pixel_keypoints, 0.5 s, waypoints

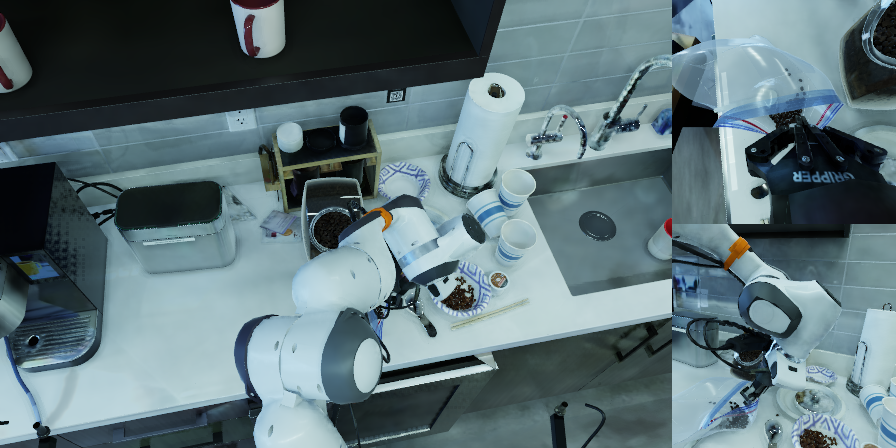R 99 168 1316, -50 47 73, 1 -84 54, 6. Camera 1251, 0 -54 -84

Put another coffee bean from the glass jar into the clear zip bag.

R569574498540609499540598497
